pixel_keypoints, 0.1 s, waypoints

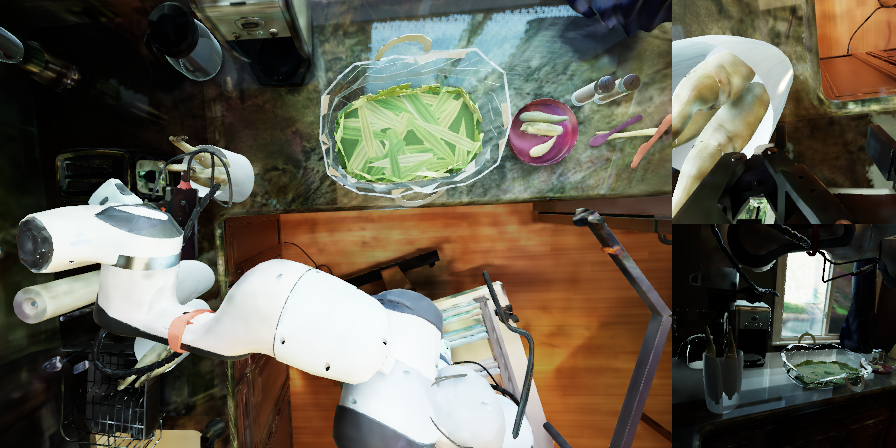R -347 -23 676, 7 -15 99, -8 99 15, 59. Camera 1066, -7 6 -100

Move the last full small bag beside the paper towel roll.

R325490502359465504358497499
